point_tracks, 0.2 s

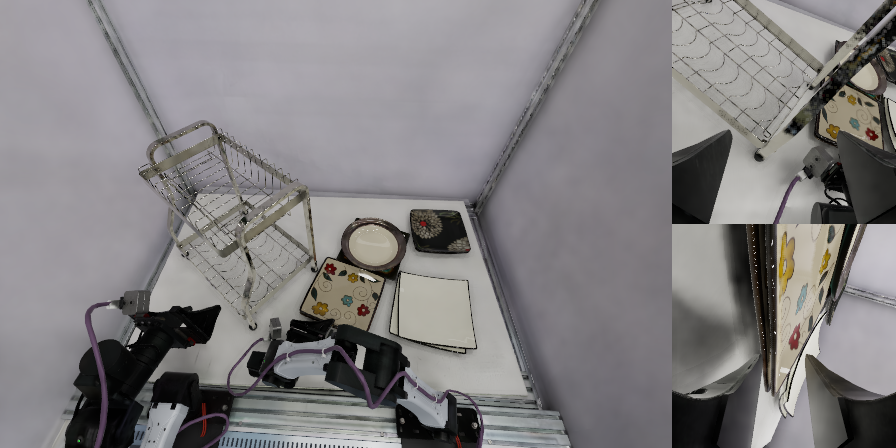R -23 290 836, 32 -38 86, 12 -89 -44, 36. L -308 191 662, 25 -63 73, 89 -15 -43, 90. Camera 874, 1 -64 -77
0: (310.9, 359.7, 0.732)
1: (326.7, 333.7, 0.848)
2: (328.8, 319.2, 0.824)
10: (162.2, 361.2, 0.574)
11: (216.2, 308.6, 0.639)
12: (182.3, 309.7, 0.686)

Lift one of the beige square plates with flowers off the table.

0: (310.9, 359.2, 0.732)
1: (326.3, 333.3, 0.849)
2: (328.7, 318.9, 0.824)
